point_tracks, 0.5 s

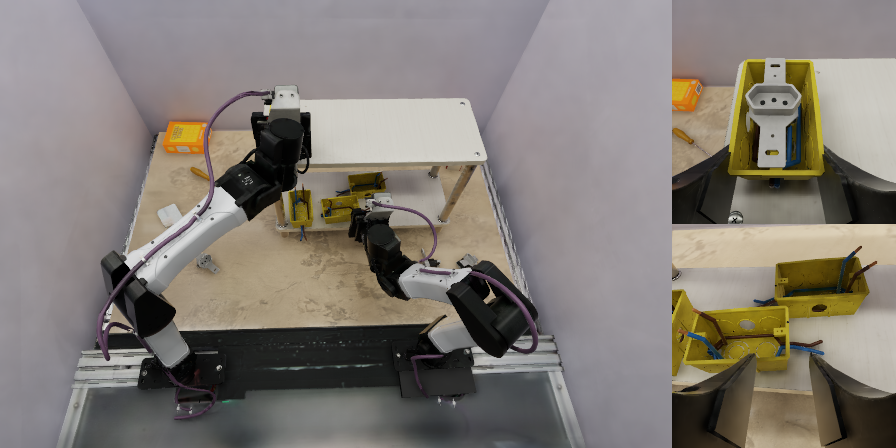R 70 -27 992, -17 -76 63, 98 -7 18, 45. L -112 -200 809, -8 -76 65, 100 -4 7, 60. Camera 983, 3 -50 -87
0: (372.5, 249.8, 0.917)
1: (350.3, 214.5, 0.987)
2: (373.8, 212.9, 0.998)
10: (283.6, 168.4, 0.731)
11: (302.9, 131.6, 0.812)
12: (265.9, 132.4, 0.806)

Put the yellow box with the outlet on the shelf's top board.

0: (371.5, 245.7, 0.924)
1: (348.3, 214.0, 1.001)
2: (371.8, 212.0, 1.012)
10: (284.1, 168.6, 0.732)
11: (307.0, 131.4, 0.813)
12: (261.7, 132.8, 0.806)
